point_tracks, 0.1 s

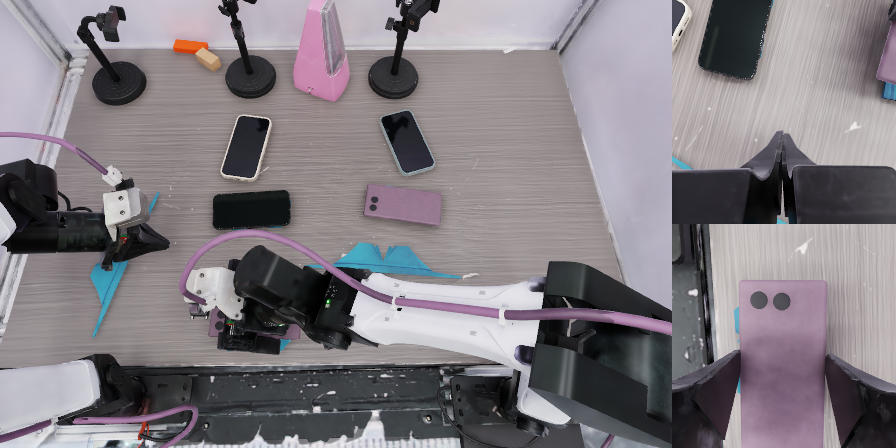R -135 144 636, -72 23 65, 4 -93 36, 72. L -287 31 653, 76 2 64, 29 88 -38, 0. Camera 709, 1 -38 -92
0: (301.2, 307.3, 0.558)
1: (247.8, 344.1, 0.619)
2: (254.3, 285.7, 0.653)
10: (74.4, 243.3, 0.576)
11: (162.1, 248.1, 0.650)
12: (160.5, 237.2, 0.657)

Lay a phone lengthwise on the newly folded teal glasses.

0: (295.7, 312.1, 0.562)
1: (246.8, 349.2, 0.624)
2: (249.7, 298.3, 0.655)
10: (74.5, 243.4, 0.576)
11: (162.1, 248.2, 0.650)
12: (160.6, 237.3, 0.657)
